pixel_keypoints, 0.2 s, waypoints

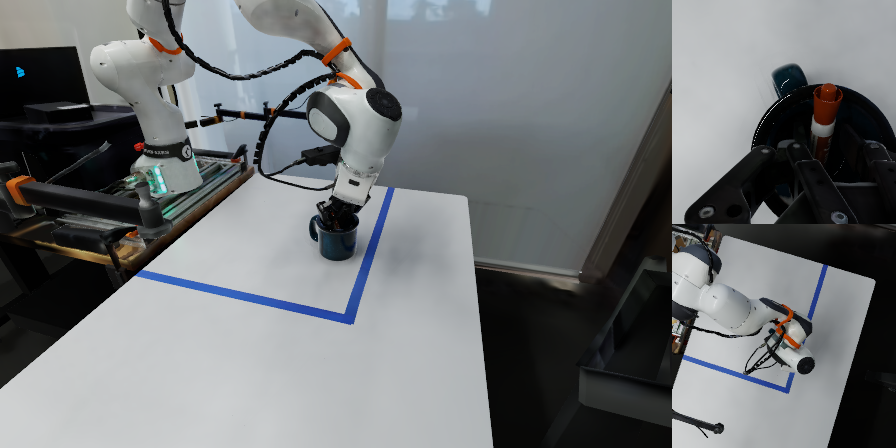R -1 -4 837, -24 59 77, 83 -28 48, 34. Camera 517, 0 -85 -53

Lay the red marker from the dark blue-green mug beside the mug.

R511450504491503505507494501
